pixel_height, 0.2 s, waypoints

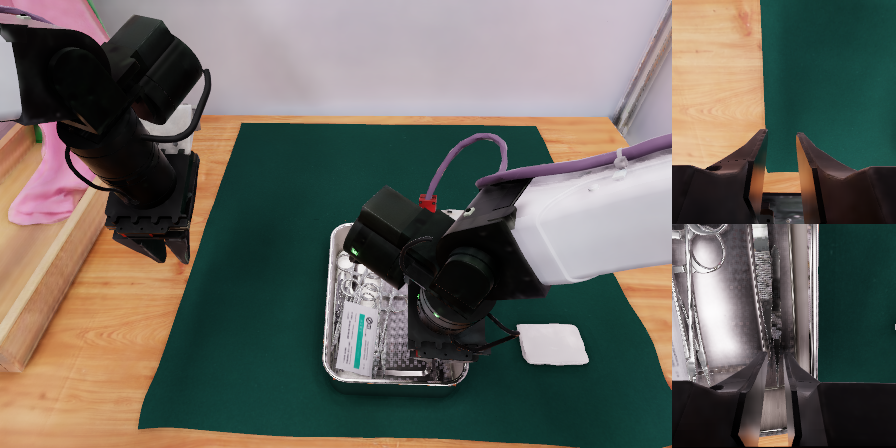R 111 465 260, 11 90 43, 99 -6 -12, 14. L -191 374 338, 0 93 36, 100 1 -2, 25. Camera 494, -1 70 71, 100 1 0

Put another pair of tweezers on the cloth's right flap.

R438353023499499498499 L174250119500500500501
